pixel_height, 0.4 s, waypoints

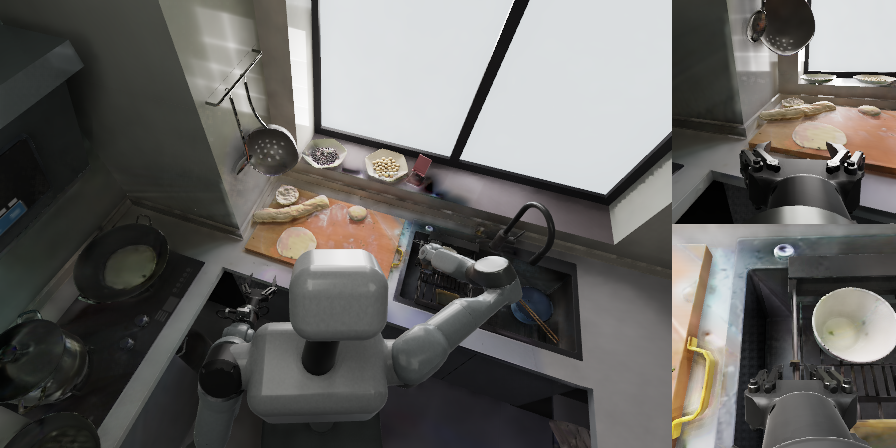R 432 1414 738, 12 93 35, 95 0 -32, 36. L -247 1224 593, 11 30 95, 99 -1 -11, 89. Camera 1377, 2 83 56, 100 -2 0

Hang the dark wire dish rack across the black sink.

R425265047500500500501
